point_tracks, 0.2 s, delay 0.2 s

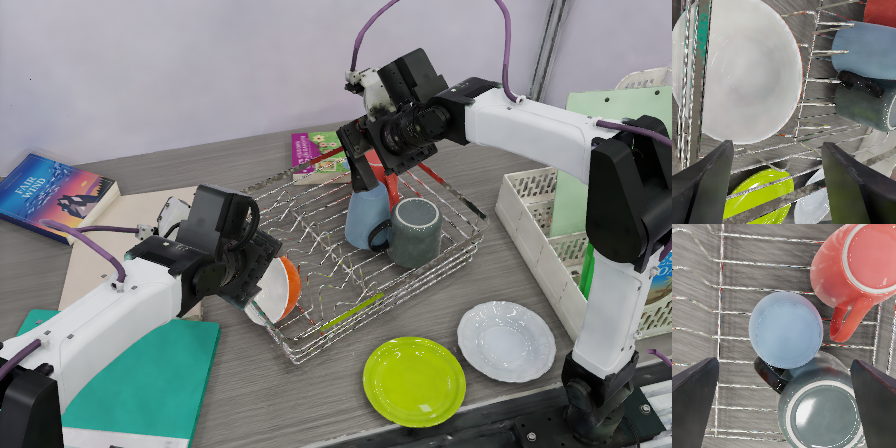R 65 -84 1059, -43 13 89, 77 -46 44, 83. L -105 62 945, 9 -4 100, 51 -86 -8, 54. Camera 890, 0 -69 -72
0: (418.2, 154.5, 0.952)
1: (352.4, 185.2, 1.037)
2: (400.6, 157.8, 1.082)
10: (242.2, 277.9, 0.826)
11: (274.9, 245.2, 0.942)
12: (248.7, 289.9, 0.948)

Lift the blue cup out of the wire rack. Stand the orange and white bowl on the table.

0: (418.2, 154.5, 0.952)
1: (352.6, 185.1, 1.037)
2: (400.5, 157.9, 1.082)
10: (236.7, 258.8, 0.843)
11: (275.0, 227.2, 0.956)
12: (247.8, 269.9, 0.966)
